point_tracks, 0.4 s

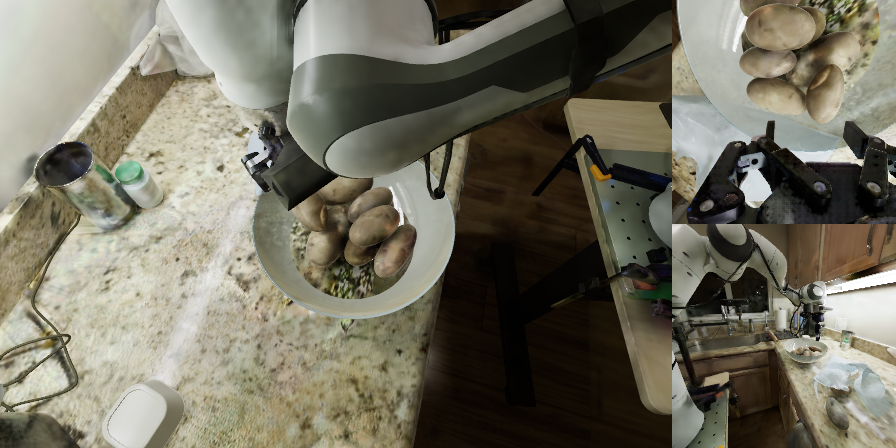R -36 -78 541, 12 28 95, -82 57 -6, 76. Camera 585, -1 -46 -89
0: (291.0, 125.0, 0.426)
1: (338.5, 151.0, 0.544)
2: (283.0, 188.3, 0.538)

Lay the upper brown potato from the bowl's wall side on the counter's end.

0: (285.9, 133.6, 0.419)
1: (336.2, 157.6, 0.535)
2: (279.5, 195.2, 0.531)
